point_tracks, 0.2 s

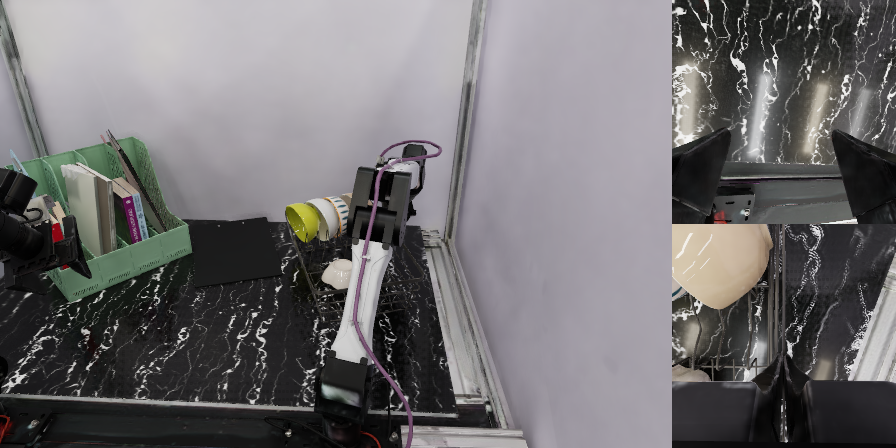R 138 0 1266, -18 30 94, 97 -13 23, 2. L -526 105 948, 16 41 90, 94 -34 -1, 92. Camera 732, 0 -88 -48
0: (403.9, 208.7, 1.154)
1: (385.4, 224.7, 1.264)
2: (393.5, 223.6, 1.269)
10: (17.2, 257.0, 0.840)
11: (90.4, 268.8, 0.948)
12: (36.1, 288.5, 0.949)

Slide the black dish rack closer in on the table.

0: (408.8, 213.6, 1.116)
1: (390.4, 231.2, 1.225)
2: (398.0, 230.4, 1.229)
10: (17.2, 257.0, 0.840)
11: (90.4, 268.7, 0.948)
12: (36.1, 288.5, 0.949)
